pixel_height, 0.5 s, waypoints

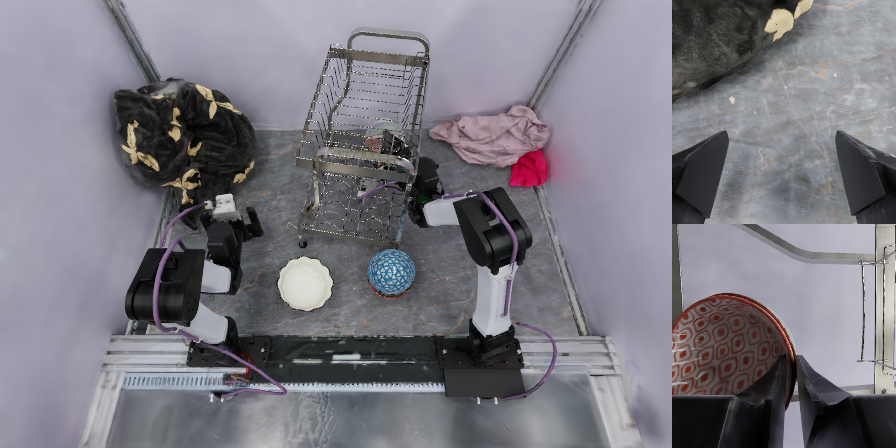R 113 753 694, -58 -7 81, -2 -100 -9, 7. L -299 886 526, -12 24 96, 99 -4 13, 88. Camera 955, -2 87 49, 100 3 0

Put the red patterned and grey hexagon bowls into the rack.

R385148148496500500493 L238218069
